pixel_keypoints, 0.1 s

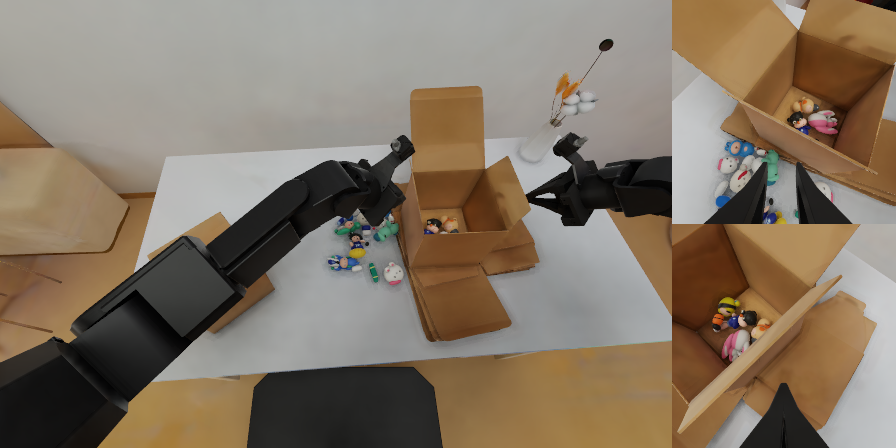R 370 -49 565, -45 3 89, 69 -62 37, 0. L 113 -53 560, 68 -1 73, 50 74 -46, 22. Base. Camera 672, 0 -50 -87

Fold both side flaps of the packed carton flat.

R775448500692465500697456500 L519451503565466507554449498
